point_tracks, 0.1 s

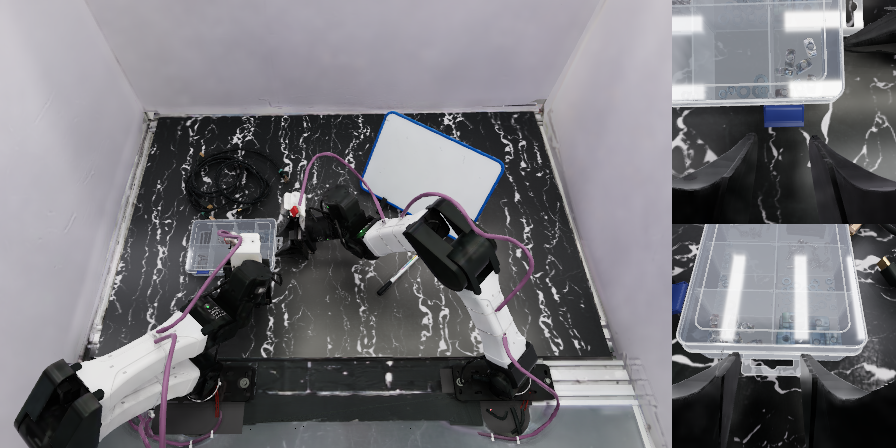R -130 44 1037, -97 15 21, -2 -86 52, 42. L -182 128 988, 0 -37 93, 100 0 1, 38. Camera 957, -1 -51 -86
0: (329.7, 235.4, 1.011)
1: (279.4, 254.6, 1.021)
2: (280.6, 231.4, 1.053)
10: (243.9, 311.8, 0.876)
11: (267.3, 281.9, 0.988)
12: (240.9, 281.9, 0.988)

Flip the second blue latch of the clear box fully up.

0: (329.7, 235.4, 1.012)
1: (279.6, 252.4, 1.024)
2: (280.6, 233.5, 1.050)
10: (244.7, 309.0, 0.880)
11: (267.8, 279.8, 0.992)
12: (241.6, 279.8, 0.992)
